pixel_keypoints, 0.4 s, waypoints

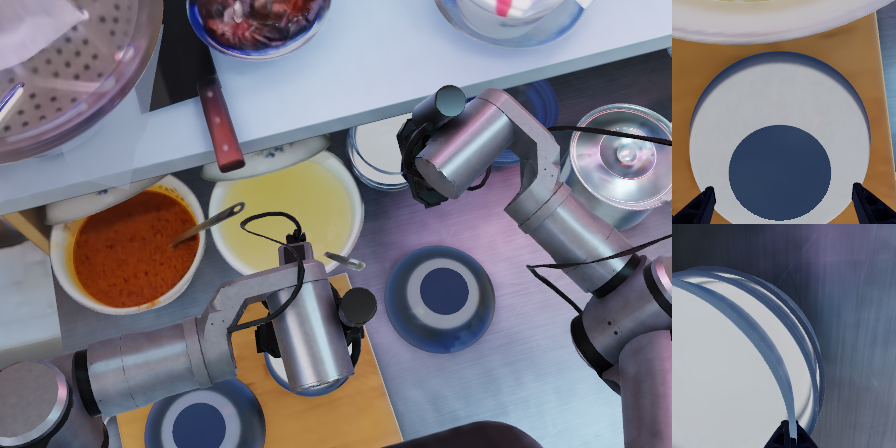R 106 -78 1086, -11 2 99, 27 96 1, 3. L -35 153 989, -2 15 99, 99 -13 4, 71. Camera 1084, 0 -37 -93

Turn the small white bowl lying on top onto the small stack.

R585413504566417504569435504 L473670507508662506440677506
